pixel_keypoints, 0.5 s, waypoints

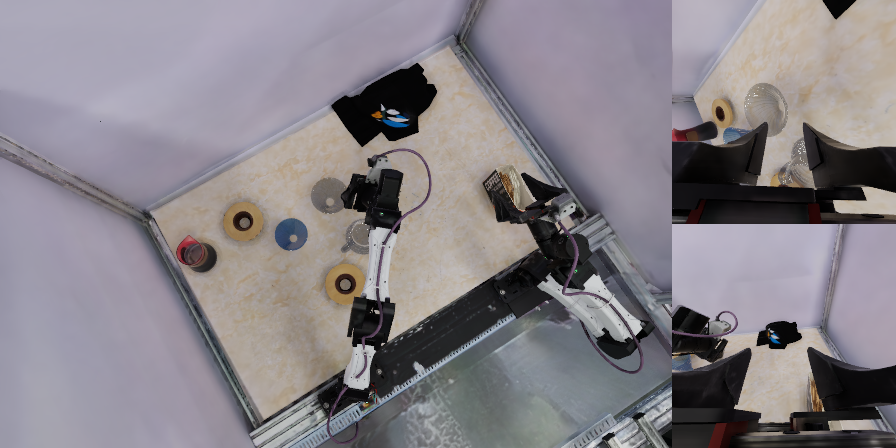R 434 -95 1176, -47 -88 -4, 86 -47 19, 91. L 49 -82 1364, -39 -44 81, 89 2 45, 54. Camera 1441, 0 -20 -98

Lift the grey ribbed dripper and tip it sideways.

R696506500 L539478501528454501509451502
